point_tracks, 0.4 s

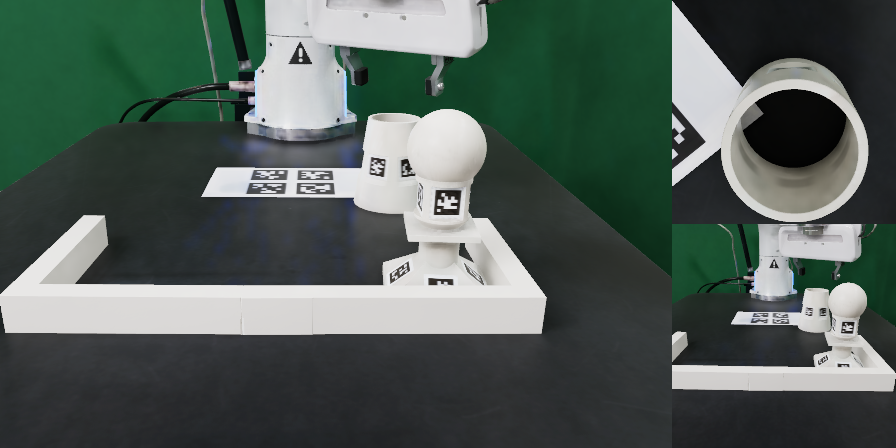R 65 -159 707, 10 86 50, 80 23 -55, 79. Camera 240, 2 -94 -35
0: (389.3, -38.5, 0.648)
1: (358.4, 73.8, 0.735)
2: (435.7, 83.4, 0.680)

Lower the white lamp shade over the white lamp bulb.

0: (387.1, -35.8, 0.652)
1: (356.1, 76.2, 0.739)
2: (434.5, 84.7, 0.685)
